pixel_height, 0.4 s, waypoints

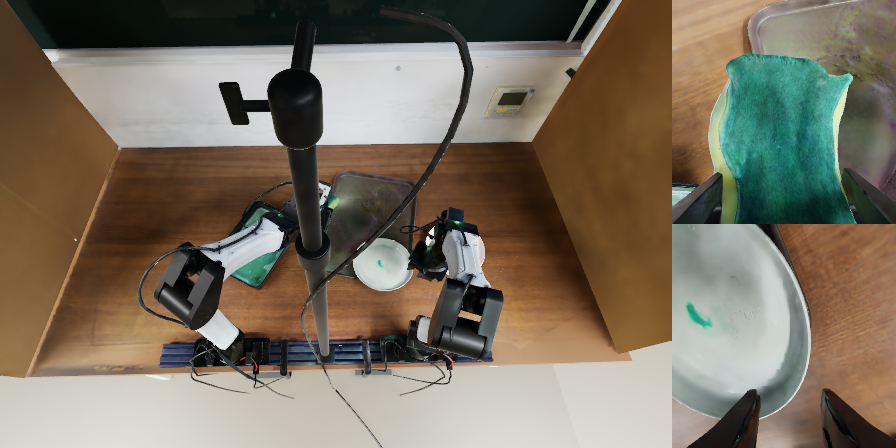R 221 906 374, -26 96 5, 80 24 -55, 29. L -46 842 533, 29 69 66, 92 0 -39, 57. Camera 1000, 0 87 50, 100 0 0

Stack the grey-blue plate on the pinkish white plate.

R410278039498499499501 L320210159500500500497
